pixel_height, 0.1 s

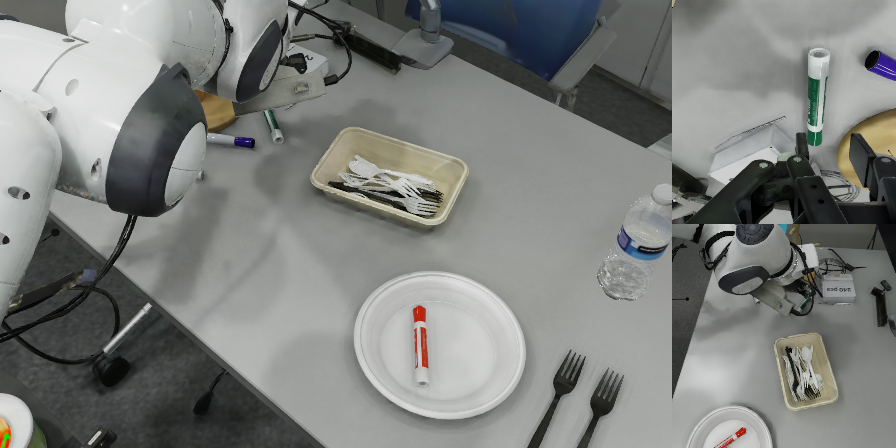R -116 758 955, -4 90 43, -96 8 -25, 36. Camera 841, 0 75 66, 100 0 0

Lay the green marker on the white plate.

R267102053509501500499
